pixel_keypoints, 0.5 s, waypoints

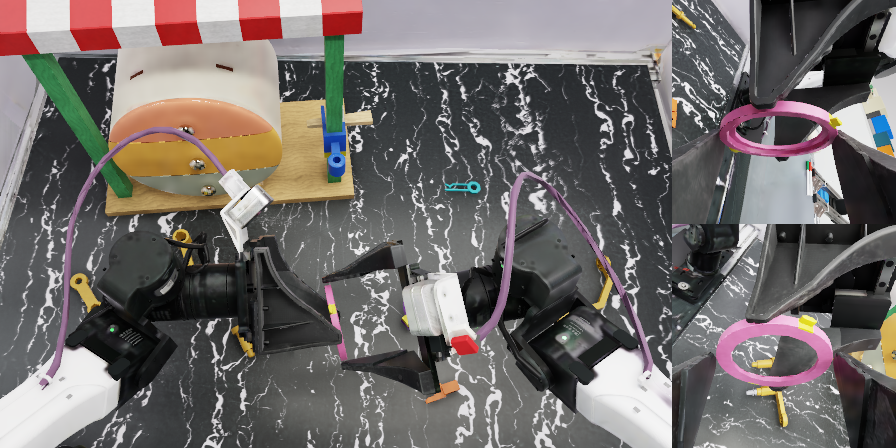R 10 101 617, -98 21 -2, -21 -98 1, 89. L -10 99 623, 100 -5 3, 3 7 -100, 79. Camera 853, 0 -44 -90

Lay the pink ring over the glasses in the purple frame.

R621608501516693501502597502 L377649500491649535490630469
